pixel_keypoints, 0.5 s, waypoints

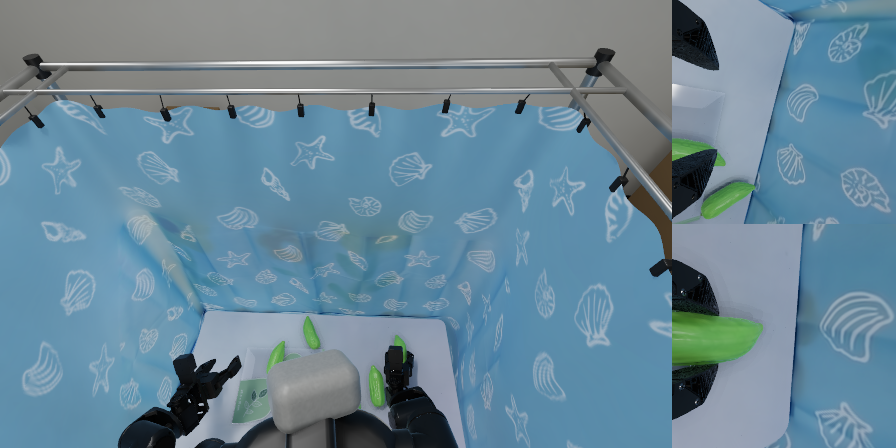R 247 494 1259, 25 -16 96, 97 -2 -26, 47. L -363 447 1090, 13 -19 97, 97 -20 -17, 79. Camera 1313, -3 -64 -77

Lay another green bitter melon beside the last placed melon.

R561720479551691483575694479 L374735499406697499376703500
